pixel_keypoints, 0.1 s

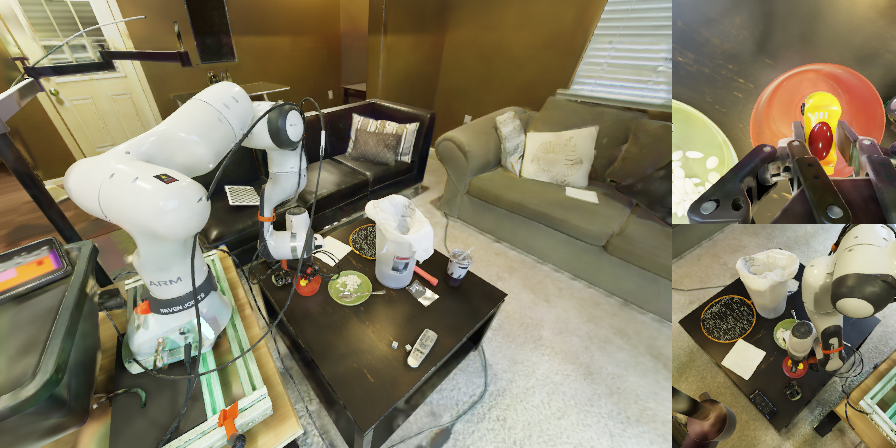R -125 230 1122, 4 80 60, -90 -23 36, 28. Camera 907, -3 -81 -59

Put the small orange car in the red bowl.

R468560521473591526470588517
